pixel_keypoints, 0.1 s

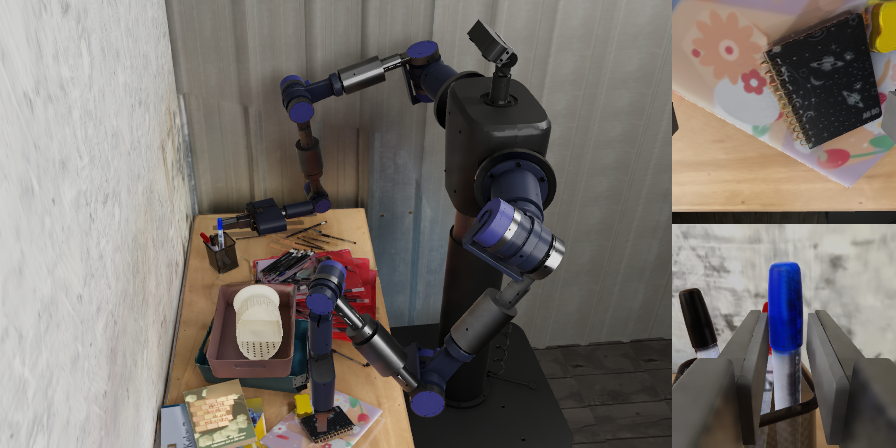R -332 3 2129, -93 20 -30, -36 -48 80, 16. L -34 398 1527, -2 81 58, -10 -58 81, 90. Camera 1333, 0 -83 -56

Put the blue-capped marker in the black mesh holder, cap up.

R429492501393510499389498504 L486718500483746500488806500
